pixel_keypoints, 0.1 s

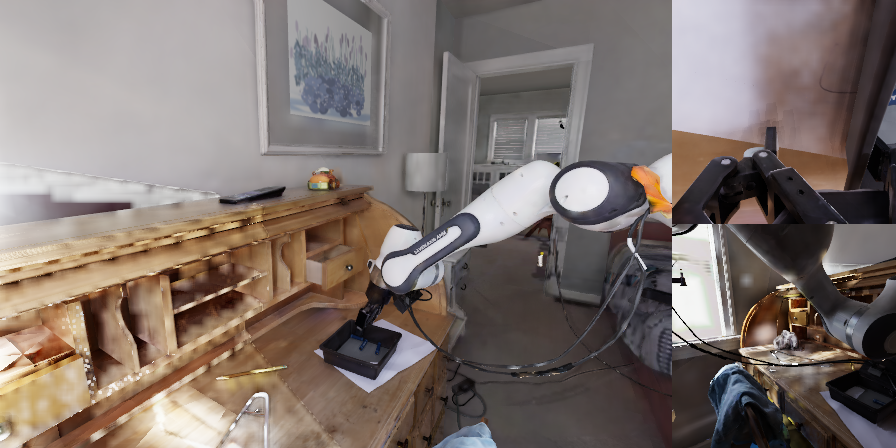R 84 316 983, -30 89 33, -53 13 -84, 61. Camera 537, -1 -98 -21

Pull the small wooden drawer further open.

R538612506530653503519668512
